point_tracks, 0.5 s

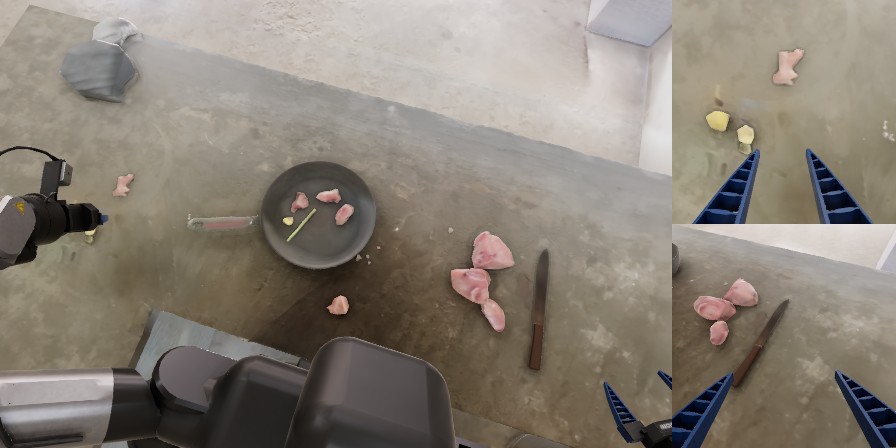R 544 289 718, -15 -57 81, 98 -18 6, 101. L -532 -10 870, -4 -7 100, 99 -10 3, 47. Camera 931, 0 -29 -96
0: (695.3, 452.9, 0.622)
1: (605.3, 390.8, 0.715)
2: (668.0, 377.4, 0.722)
10: (56.7, 223.1, 0.751)
11: (108.5, 217.9, 0.871)
12: (77.6, 220.8, 0.869)

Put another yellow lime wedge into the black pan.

0: (695.3, 452.9, 0.622)
1: (605.5, 390.8, 0.715)
2: (667.9, 377.4, 0.722)
10: (40.5, 231.2, 0.784)
11: (90.2, 222.8, 0.905)
12: (60.2, 229.1, 0.901)
